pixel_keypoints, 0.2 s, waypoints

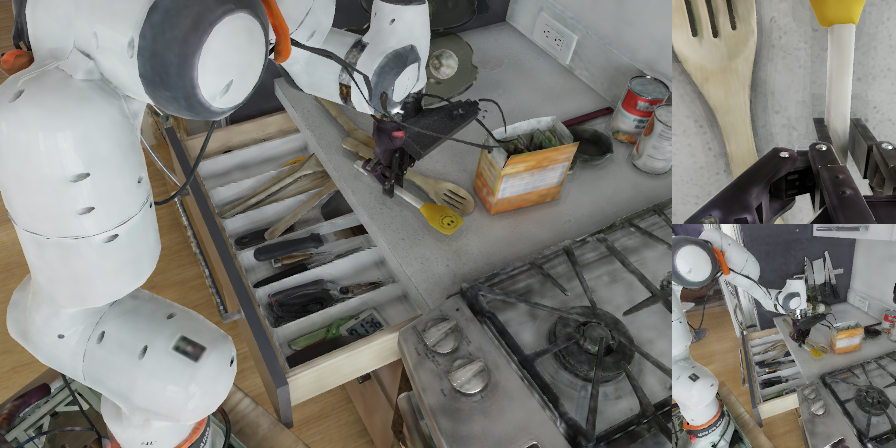R 102 -66 1032, 4 71 70, -72 51 -47, 17. Camera 762, 1 -66 -75

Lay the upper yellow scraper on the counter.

R559376505564454500556461508
